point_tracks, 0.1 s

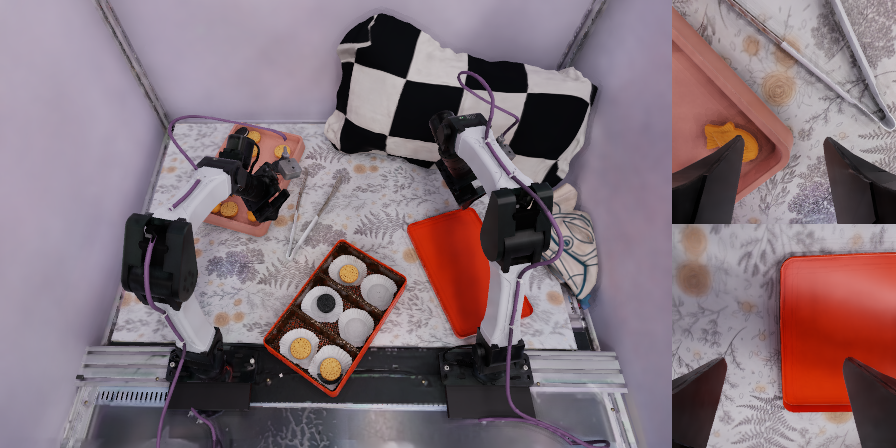R 311 -84 1025, 49 32 81, 29 82 -50, 89. L -167 -44 1028, 46 16 87, 50 76 -41, 58. Camera 971, -2 -50 -86
0: (445.8, 170.6, 0.928)
1: (449.4, 174.4, 1.052)
2: (468.5, 207.9, 0.998)
10: (238.4, 196.3, 0.923)
11: (277.1, 218.2, 1.012)
12: (263.8, 195.4, 1.043)

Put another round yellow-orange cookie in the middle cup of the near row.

0: (445.9, 170.6, 0.927)
1: (449.5, 174.4, 1.052)
2: (468.6, 207.9, 0.997)
10: (237.1, 183.0, 0.936)
11: (275.7, 200.7, 1.031)
12: (258.9, 180.7, 1.058)
